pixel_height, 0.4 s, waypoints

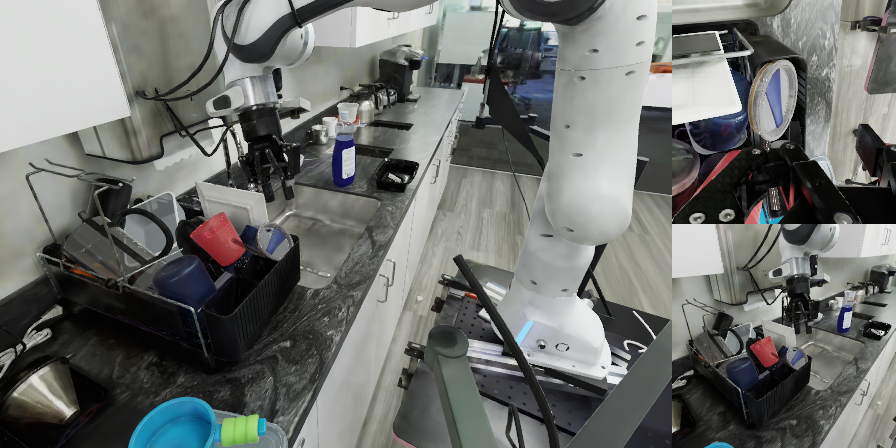R -113 327 638, 21 93 -30, 85 -33 -41, 46. Camera 741, 0 53 85, 100 0 0

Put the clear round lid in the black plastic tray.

R259203398496501501501
